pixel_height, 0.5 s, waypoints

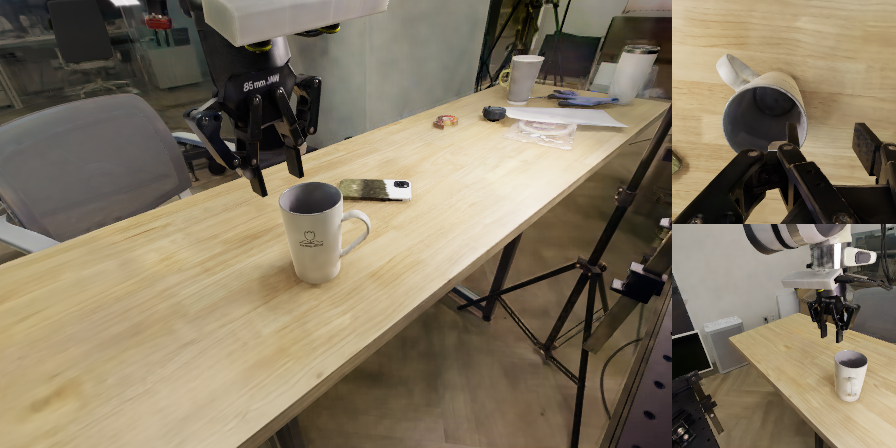R -73 168 328, 5 100 3, -73 6 -68, 42. Camera 351, -3 58 81, 100 5 0

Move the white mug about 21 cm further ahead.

R288224102502500500501
